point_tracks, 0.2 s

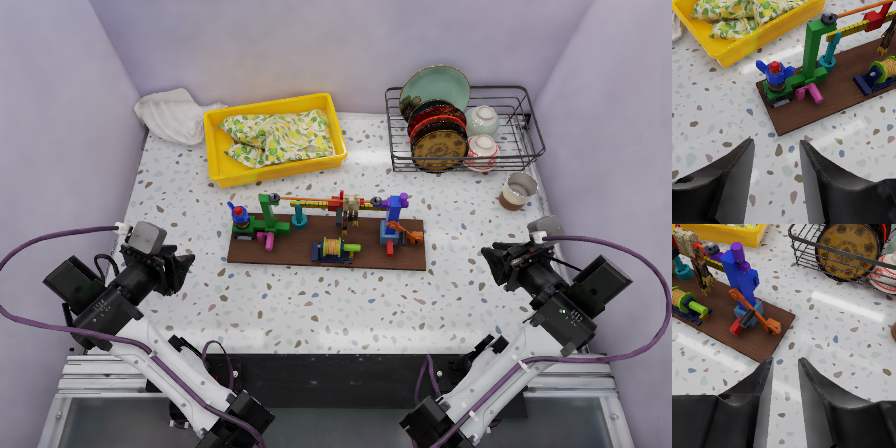R 296 45 801, -43 -66 62, 90 -38 22, 20. L -297 55 804, 39 -62 68, 91 38 -18, 37. Camera 966, 1 -49 -87
0: (537.7, 295.8, 0.726)
1: (483.5, 251.6, 0.796)
2: (500.5, 243.4, 0.805)
10: (135.2, 299.0, 0.722)
11: (192.9, 258.5, 0.799)
12: (167.6, 246.8, 0.809)

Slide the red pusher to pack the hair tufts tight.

0: (537.6, 295.9, 0.726)
1: (483.4, 251.6, 0.796)
2: (500.4, 243.5, 0.805)
10: (136.9, 303.1, 0.720)
11: (193.7, 258.2, 0.788)
12: (167.8, 246.9, 0.800)
